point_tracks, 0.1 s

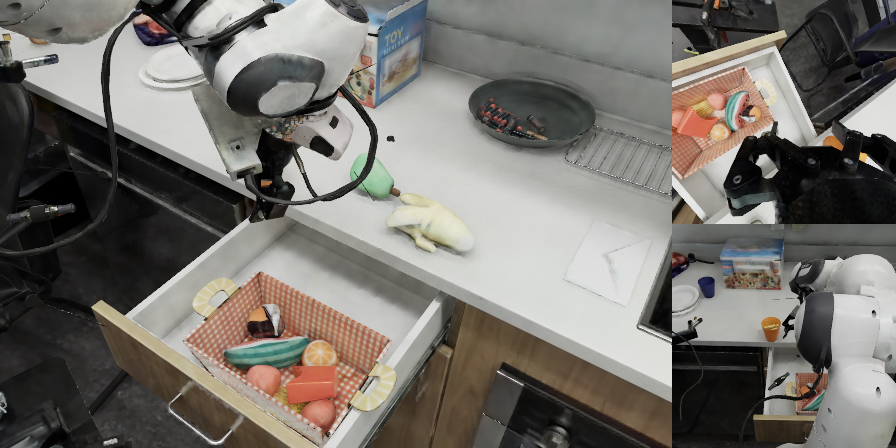R -137 -42 826, -42 56 72, -43 -82 38, 87. Camera 811, 0 -75 -66
0: (270.5, 142.7, 0.740)
1: (257.5, 225.5, 0.806)
2: (230.8, 168.1, 0.847)

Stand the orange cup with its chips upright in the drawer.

0: (267.3, 96.0, 0.785)
1: (276.1, 180.9, 0.848)
2: (235.6, 139.4, 0.891)
